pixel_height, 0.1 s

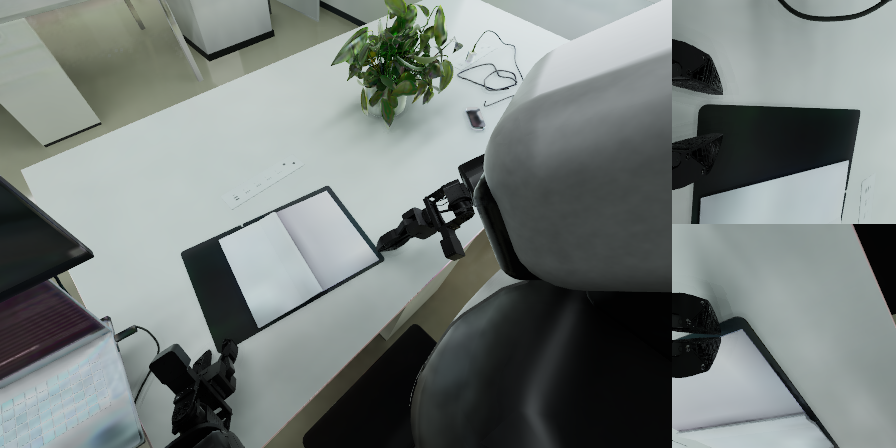R 126 777 430, -66 75 -11, -74 -67 -13, 2. L -281 777 161, -26 70 67, 84 -18 51, 39. Camera 798, 0 83 55, 100 0 0

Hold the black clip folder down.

R379249020500500500499 L219348017500500500499
